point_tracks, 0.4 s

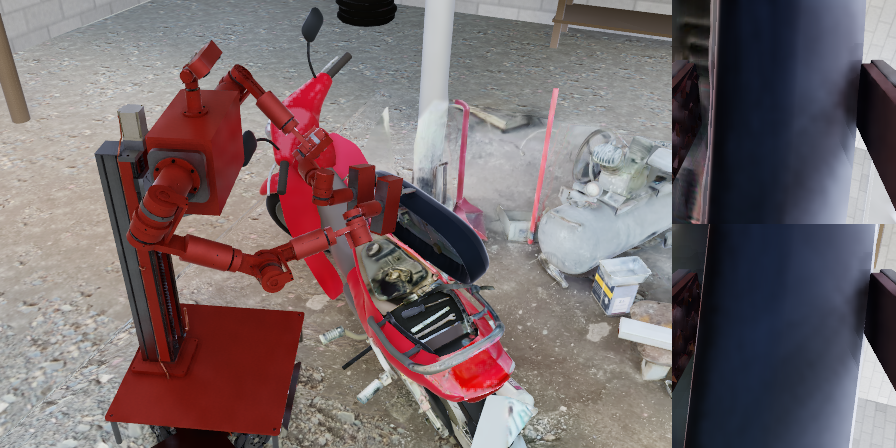R 223 -76 1983, 60 -17 78, 12 -95 -29, 48. L 169 -119 2074, 70 -17 69, 4 -96 -27, 46. Camera 1937, 0 -83 -56
0: (388.3, 204.5, 1.889)
1: (407.8, 209.6, 1.993)
2: (411.3, 188.1, 1.973)
10: (363.6, 191.6, 1.991)
11: (389.8, 176.4, 2.065)
12: (388.5, 196.7, 2.083)

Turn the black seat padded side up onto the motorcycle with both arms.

0: (380.8, 211.1, 1.889)
1: (403.0, 207.4, 1.984)
2: (403.9, 198.3, 1.974)
10: (357.2, 195.0, 1.989)
11: (384.9, 180.9, 2.060)
12: (383.7, 199.3, 2.076)
